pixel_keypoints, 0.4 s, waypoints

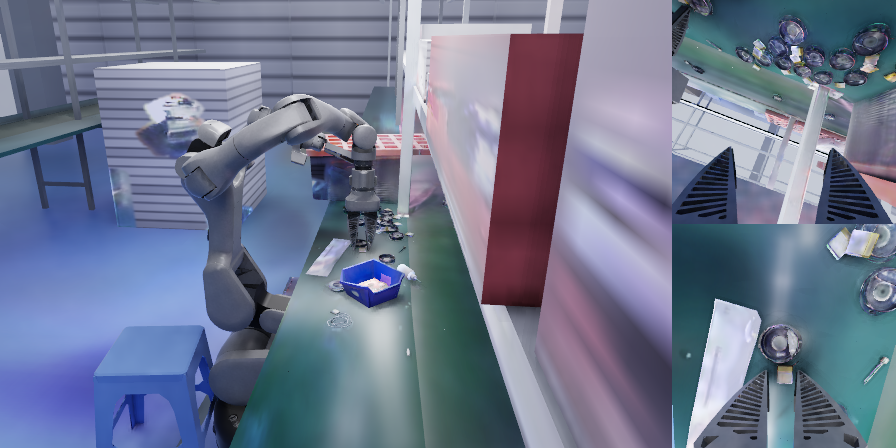R 78 66 1581, -1 97 26, 100 1 1, 35. L 59 -229 1793, 92 39 3, -3 -2 100, 119. Camera 625, 0 -94 -34

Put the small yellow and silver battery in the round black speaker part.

R526477501515533501536533501
